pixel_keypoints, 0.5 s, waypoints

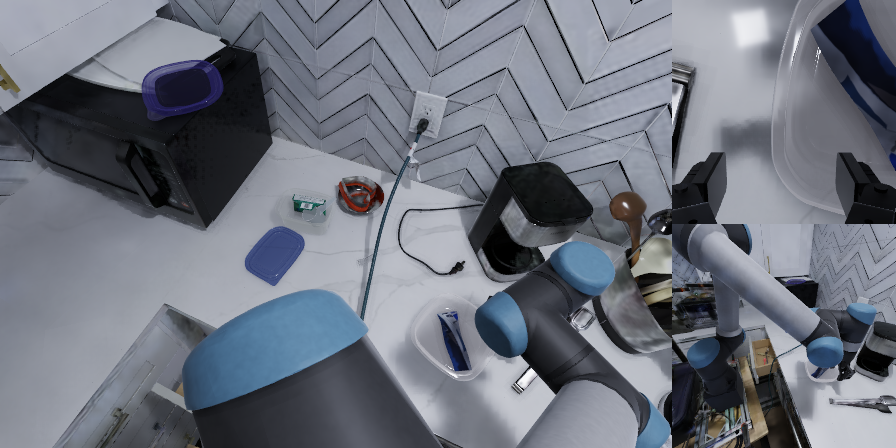R 341 226 733, 0 59 81, -82 -47 34, 56. Camera 827, 0 -59 -81

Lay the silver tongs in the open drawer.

R748663483730714481699673489
